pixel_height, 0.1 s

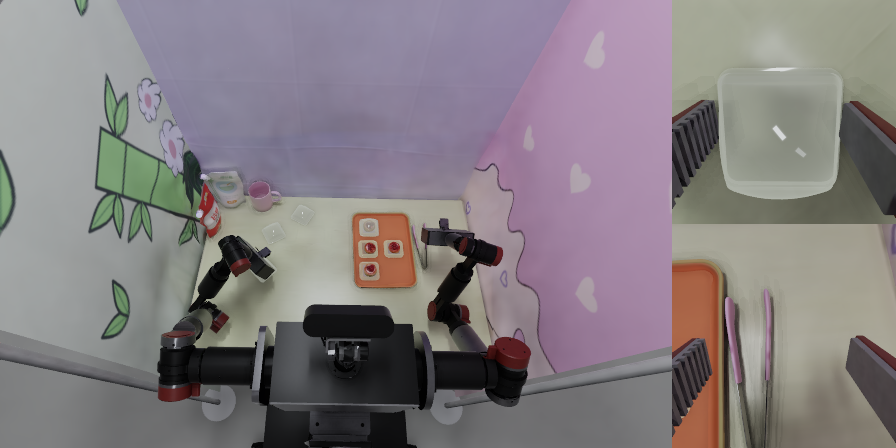R 367 1103 584, 3 82 57, 100 0 -5, 70. L -228 1192 495, 17 97 18, 70 0 -71, 60. Camera 1220, 2 87 49, 100 -2 0

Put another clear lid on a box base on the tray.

R436233116500499500500 L263264042500500500498
